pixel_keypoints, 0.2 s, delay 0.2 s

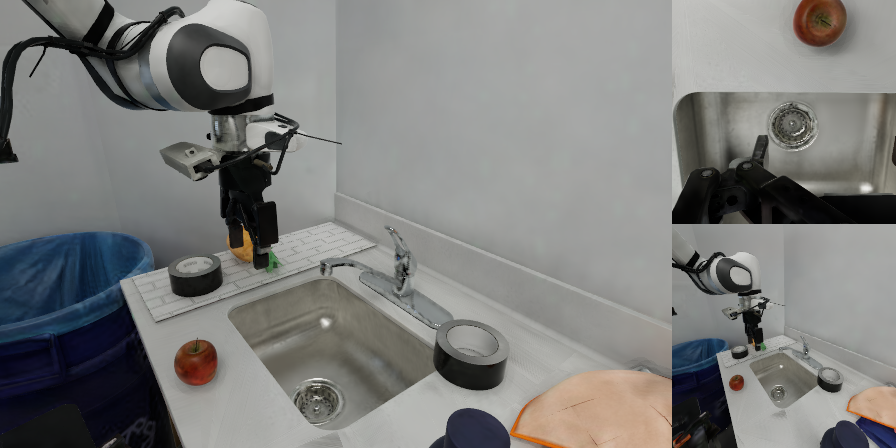R -136 52 599, -4 94 33, -59 -28 76, 88. Camera 455, -1 -93 -37

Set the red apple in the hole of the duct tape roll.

R370467455392604464368560468
